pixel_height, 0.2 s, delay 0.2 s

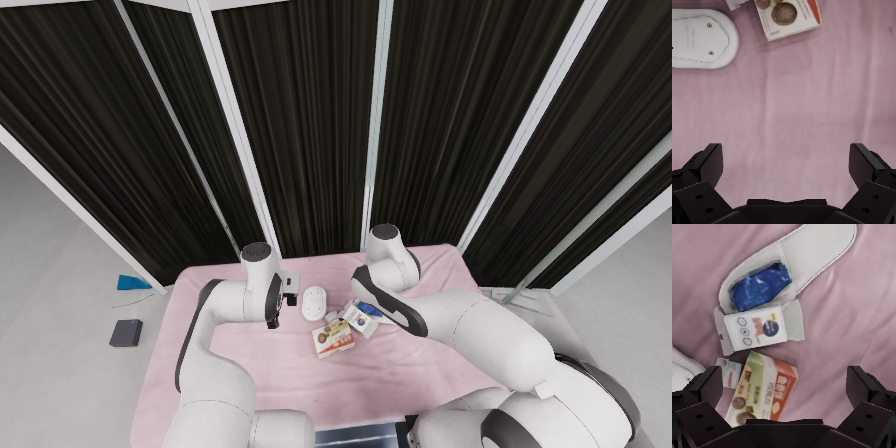R 117 876 457, 0 100 -2, 64 -1 -77, 85. L -205 840 377, -3 100 0, 2 0 -100, 85. Camera 1152, -1 74 67, 100 2 0

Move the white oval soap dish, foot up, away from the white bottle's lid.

R344290232502446501500
